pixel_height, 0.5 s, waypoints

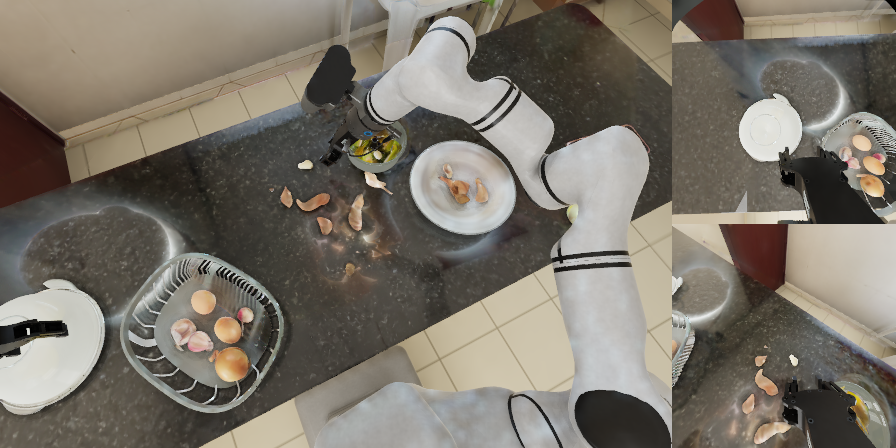R -12 555 371, -38 90 23, 41 -6 91, 40. L -438 502 11, -7 100 5, 92 4 40, 61. Camera 645, 0 93 36, 100 0 0

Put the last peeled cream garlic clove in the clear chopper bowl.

R313158056502495503501 L035340143500500500501
